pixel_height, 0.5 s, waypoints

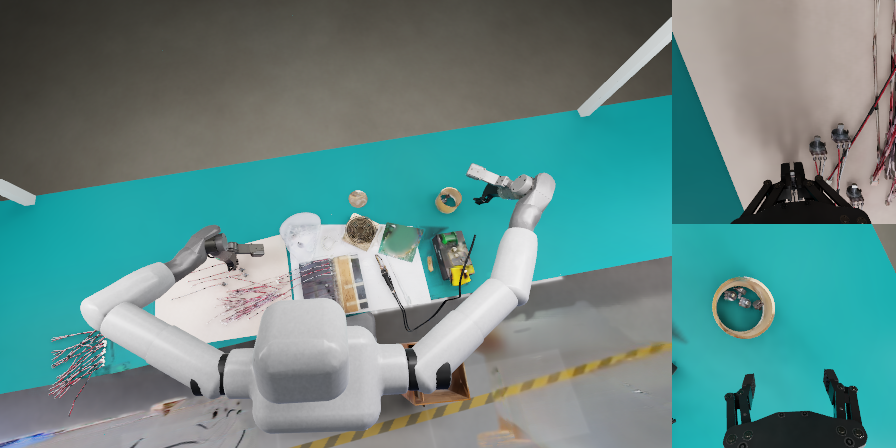R 515 1089 525, -12 89 43, 45 -34 83, 71. L -395 1226 291, 0 100 0, 16 0 -99, 5. Camera 1254, -1 94 34, 100 1 0

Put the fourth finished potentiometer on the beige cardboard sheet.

R481190165500500500501 L237263018500500500510
